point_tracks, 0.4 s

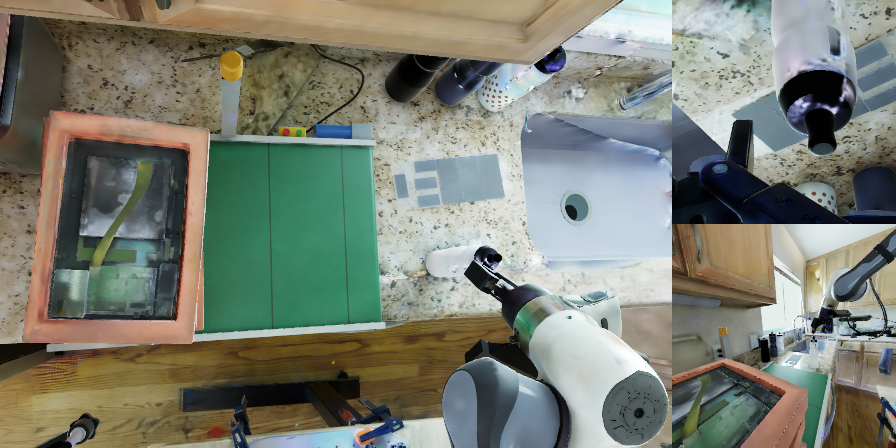R 265 92 752, -5 -24 97, -86 -48 -17, 88. Camera 934, 24 -13 -96
0: (529.2, 309.6, 0.636)
1: (521.2, 293.9, 0.761)
2: (469.4, 263.9, 0.743)

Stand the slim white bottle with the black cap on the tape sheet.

0: (534.5, 307.7, 0.634)
1: (526.6, 291.8, 0.759)
2: (474.3, 262.0, 0.742)
